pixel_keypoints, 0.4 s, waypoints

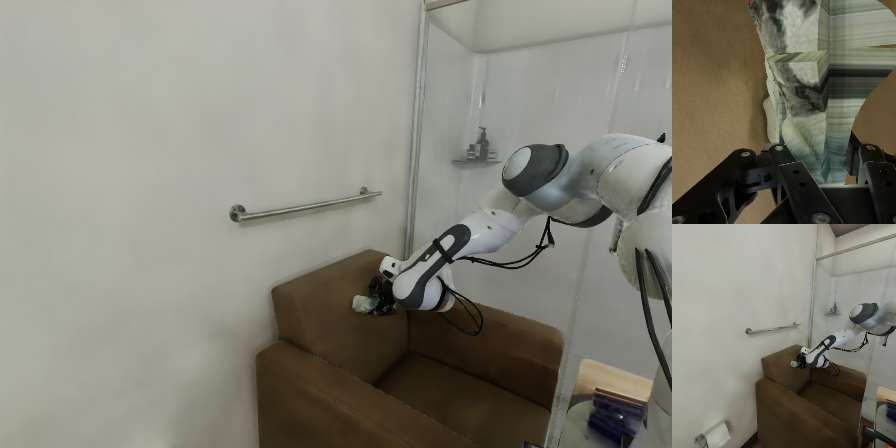R 114 278 1103, -51 59 62, 31 80 -51, 40. Camera 456, 2 -97 -23

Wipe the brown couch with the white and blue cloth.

R548618521534649503538657517
